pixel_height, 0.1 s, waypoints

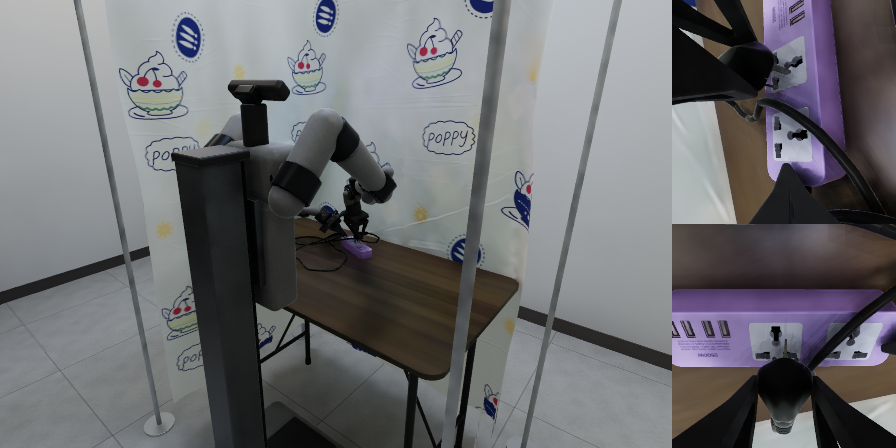R 84 562 1427, 18 98 11, -46 -1 89, 33. L 36 586 1485, 77 58 -27, -64 70 -33, 0. Camera 628, 0 34 94, 100 0 0

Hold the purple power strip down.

R358238052498501500468 L345236037499501502500
